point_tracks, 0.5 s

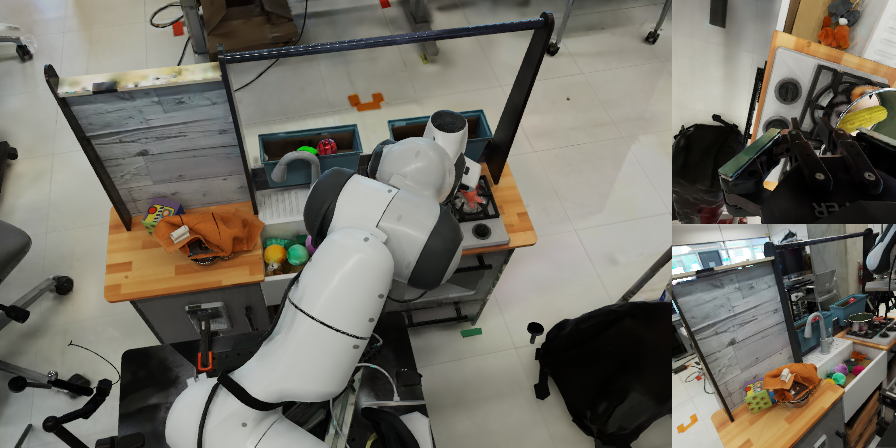R 231 -33 1386, 4 49 87, -41 -79 46, 31. Camera 1271, 0 -54 -84
0: (435.7, 183.7, 1.281)
1: (435.0, 218.6, 1.374)
2: (425.0, 202.5, 1.397)

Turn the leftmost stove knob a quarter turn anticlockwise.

0: (433.7, 199.2, 1.287)
1: (430.1, 232.5, 1.382)
2: (421.3, 215.2, 1.405)
